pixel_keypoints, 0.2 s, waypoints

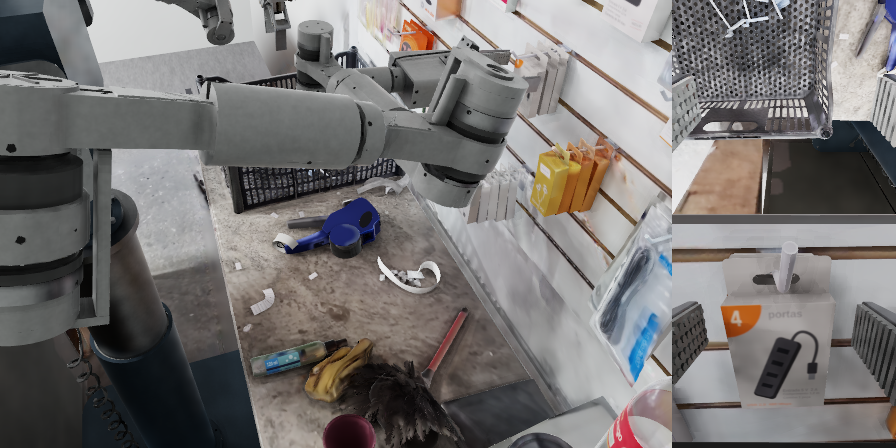R 279 -232 817, 96 -14 25, 28 67 -68, 74. L -135 -412 1215, -2 72 69, 33 66 -68, 81. Camera 968, 0 -71 -70

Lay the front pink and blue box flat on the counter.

R607281496663249498697296494 L437148500
